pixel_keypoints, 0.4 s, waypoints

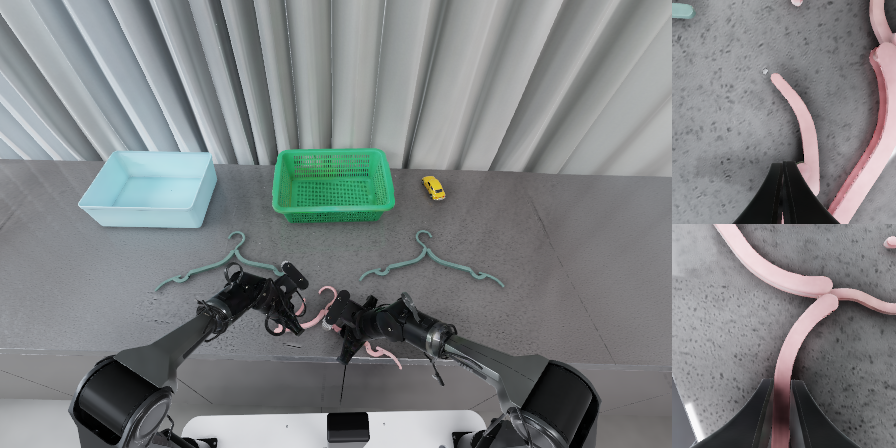R 20 256 785, -42 37 83, 46 -70 55, 9. L -120 216 808, 20 44 88, 69 57 -44, 0. Camera 788, 2 -63 -78

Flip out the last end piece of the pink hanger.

R533651500507665503510655497 L421616505443640501438632501
